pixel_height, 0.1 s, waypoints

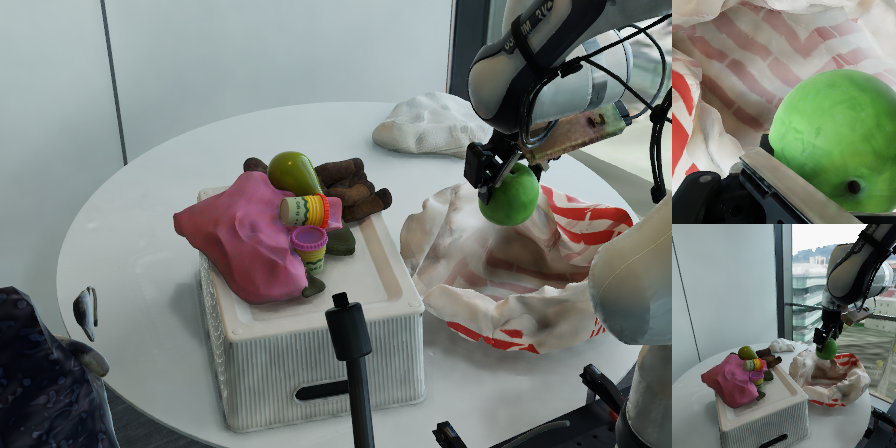R 236 755 1155, -2 98 18, -89 7 -45, 74. Camera 1017, 0 57 82, 100 0 0

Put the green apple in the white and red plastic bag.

R515214208499496500460
